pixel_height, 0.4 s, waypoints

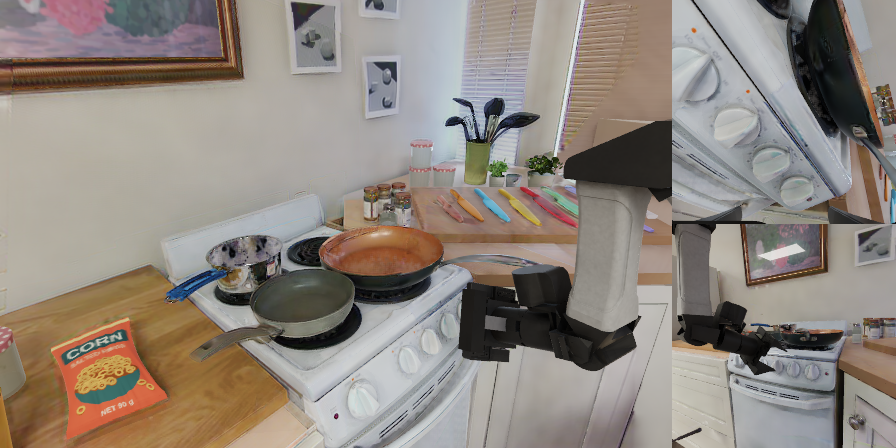R 241 439 624, -47 38 80, 20 -84 51, 74. Camera 438, -2 34 94, 100 7 0

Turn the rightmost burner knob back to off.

R480323000499500499499
